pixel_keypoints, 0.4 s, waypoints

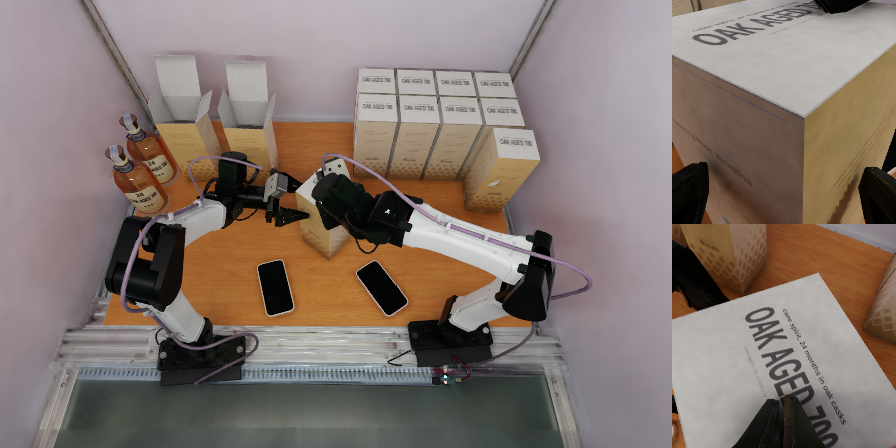R -9 -62 814, -30 -33 89, 90 -40 16, 3. L -76 -54 886, 98 8 16, -1 90 -44, 69. Camera 945, 2 -49 -87

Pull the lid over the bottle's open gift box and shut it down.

R506490512484463507491459507 L421485573467515575468466577
